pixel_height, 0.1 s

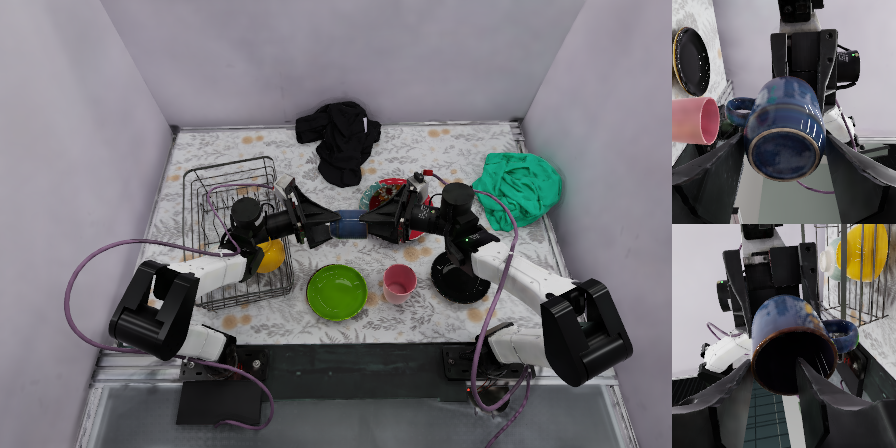R 46 714 427, -93 14 33, 12 99 -7, 35. L -23 731 435, 95 1 32, 0 -100 0, 64. Camera 960, -2 86 51, 100 3 0

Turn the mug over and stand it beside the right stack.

R365215263508500503501 L335223230501500500459
